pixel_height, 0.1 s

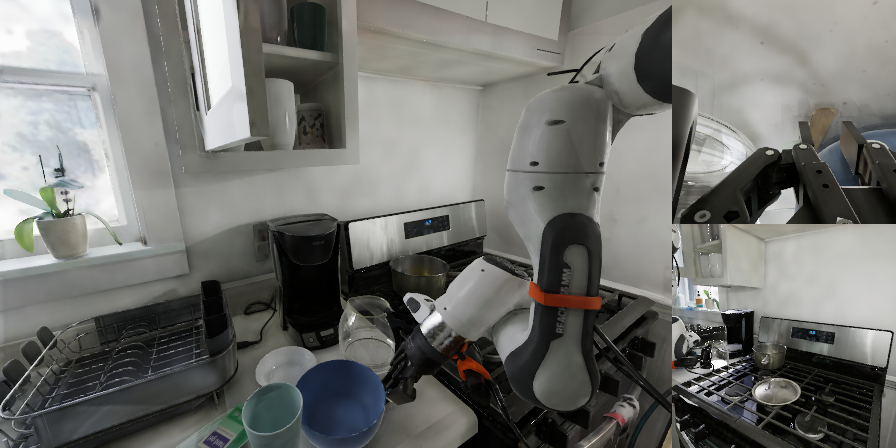R 80 458 454, -54 83 15, -27 0 -96, 28. Camera 481, -1 23 97, 100 4 0

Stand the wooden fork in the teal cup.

R383393021500499500499
